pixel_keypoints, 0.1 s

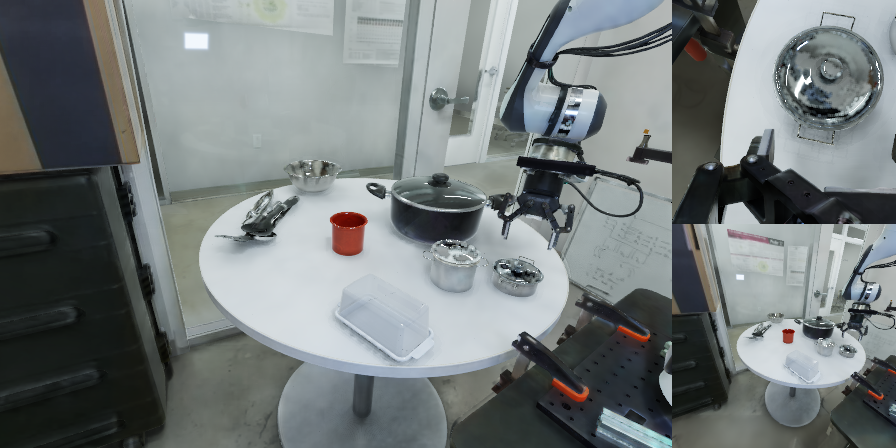R 418 45 782, -30 95 -5, -85 -24 47, 80. Camera 449, 2 -90 -44

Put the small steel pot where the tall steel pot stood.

R695485520707572519657551521
